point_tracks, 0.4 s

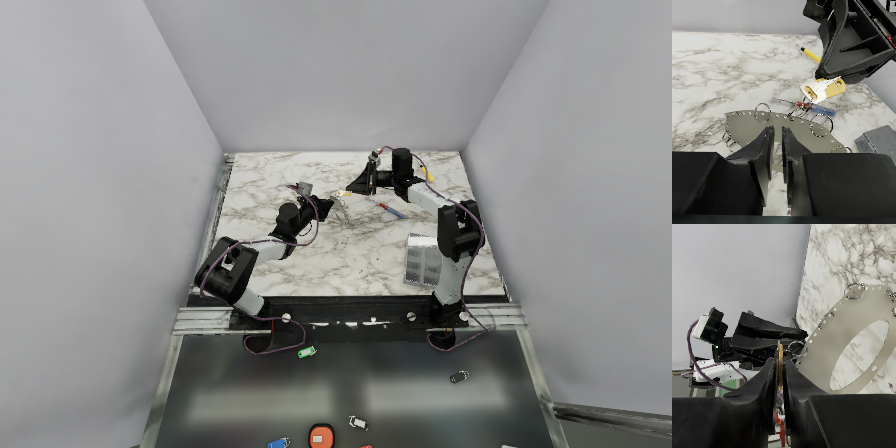R 49 -129 929, -97 -4 24, 20 38 90, 3. L -25 -80 943, 61 -68 41, 73 28 -62, 6. Camera 952, 0 -50 -87
0: (384.6, 187.5, 0.901)
1: (349.5, 185.6, 0.918)
2: (350.5, 189.0, 0.939)
10: (307.0, 224.3, 0.893)
11: (331.6, 202.3, 0.935)
12: (326.3, 200.7, 0.951)

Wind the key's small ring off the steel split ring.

0: (384.6, 187.5, 0.900)
1: (349.6, 185.8, 0.920)
2: (350.5, 188.7, 0.938)
10: (308.0, 224.8, 0.890)
11: (332.6, 202.3, 0.929)
12: (327.4, 200.7, 0.946)
